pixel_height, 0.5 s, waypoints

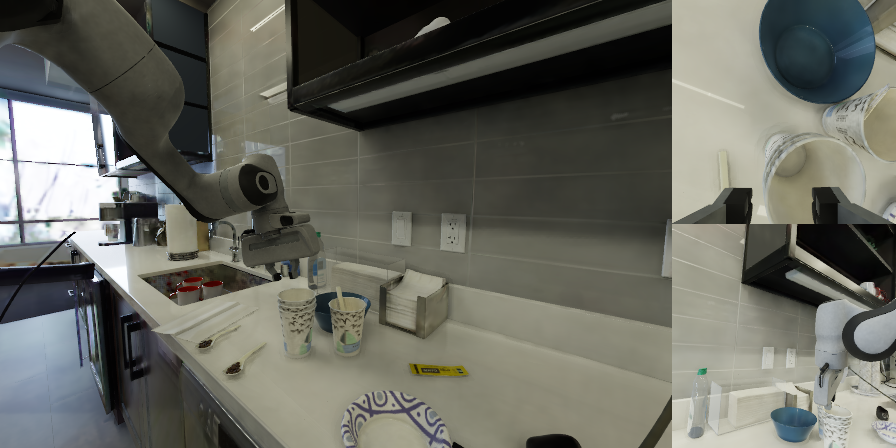R -123 183 638, 22 97 -6, 91 -23 -36, 34. Camera 360, 0 9 100, 100 0 0

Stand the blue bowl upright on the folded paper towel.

R307283109490501480499
